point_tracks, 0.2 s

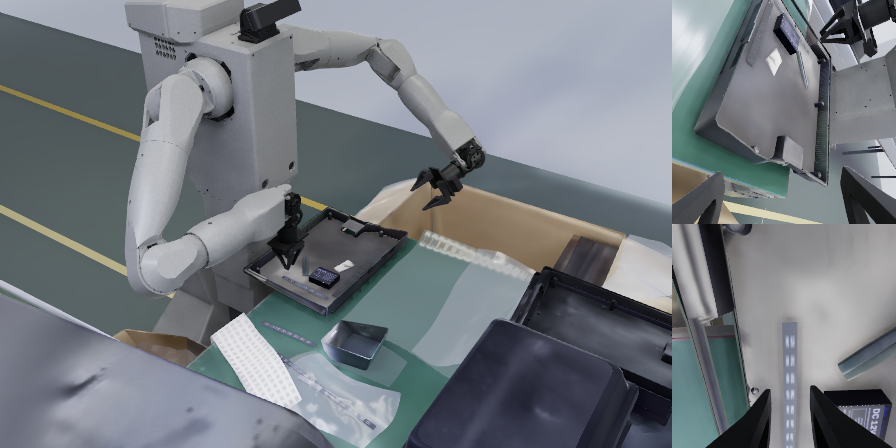R -132 112 2031, 0 82 57, 59 -46 66, 23. L 255 -78 2189, -79 60 -16, -54 -79 -30, 71. Camera 1309, 0 -83 -56
0: (287.5, 228.9, 1.962)
1: (284.2, 267.5, 2.017)
2: (293.9, 259.8, 2.046)
10: (450.0, 175.2, 2.208)
11: (412.5, 186.4, 2.175)
12: (427.4, 210.2, 2.202)

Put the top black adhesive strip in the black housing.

0: (286.0, 223.1, 1.918)
1: (282.8, 263.0, 1.972)
2: (292.9, 255.2, 2.000)
10: (450.1, 175.2, 2.208)
11: (412.4, 186.2, 2.175)
12: (427.6, 210.4, 2.203)
